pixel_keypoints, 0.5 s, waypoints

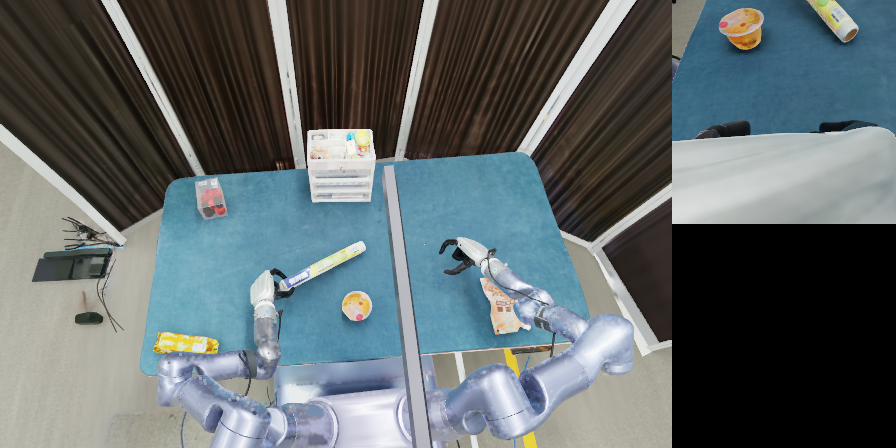R 329 115 1217, -76 41 50, -7 -83 56, 58, tips -4 87 124, -14 135 140, -22 84 85, -38 77 76, -54 79 68. L -145 182 1233, 71 -7 70, -55 -67 49, 36, tips -6 90 118, 8 121 141, 19 82 84, 32 76 70, 49 80 63. Camera 1256, -1 -45 -89

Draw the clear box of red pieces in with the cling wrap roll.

R645533499612575498605537502t500500500i500500500 L397617488427595487431600502t500500500i500500500
